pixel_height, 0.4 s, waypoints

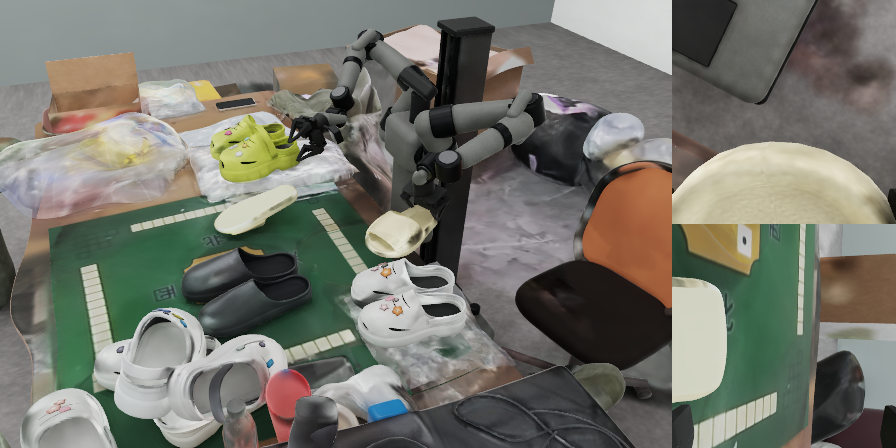R -117 812 1572, -57 33 -75, -31 -93 -17, 67. L 249 912 1390, 17 96 23, 74 3 -68, 75. Camera 1013, 0 56 83, 100 0 0

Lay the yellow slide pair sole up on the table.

R295149202496500494481 L407203125510497509459
